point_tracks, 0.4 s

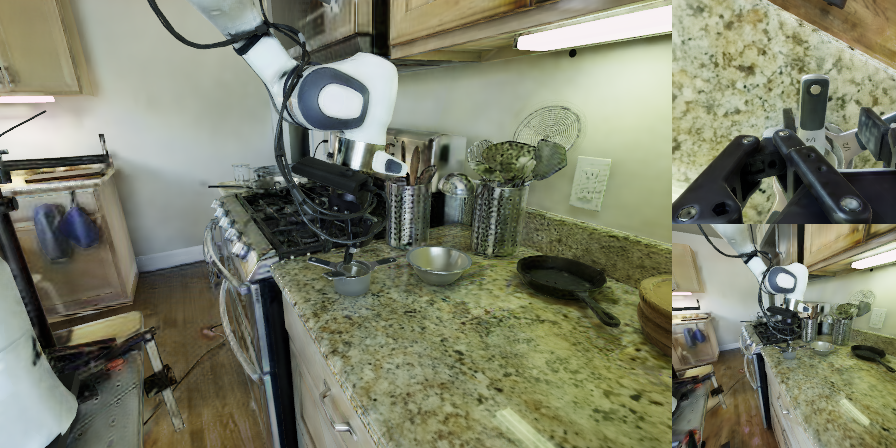R 2 57 649, -19 93 31, -76 -33 55, 50. Camera 374, -4 -94 -33
0: (349.6, 193.7, 0.612)
1: (351.5, 260.4, 0.630)
2: (323.9, 246.5, 0.669)

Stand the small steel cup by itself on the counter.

0: (349.6, 198.5, 0.615)
1: (351.5, 264.7, 0.633)
2: (324.1, 250.7, 0.671)
